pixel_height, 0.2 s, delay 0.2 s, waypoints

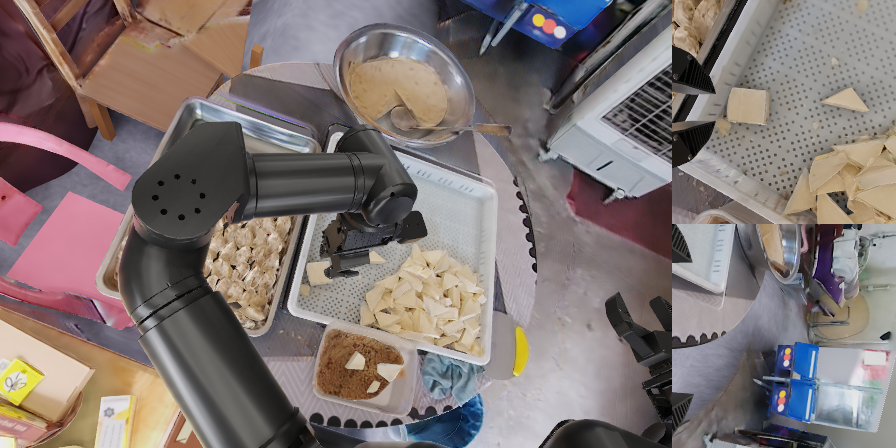R 768 634 194, 2 28 96, 100 0 -2, 94. L 197 777 248, -1 100 5, 27 5 -96, 23. Camera 913, 24 89 38, 96 -26 0

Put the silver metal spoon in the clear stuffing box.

L318240137501514500501
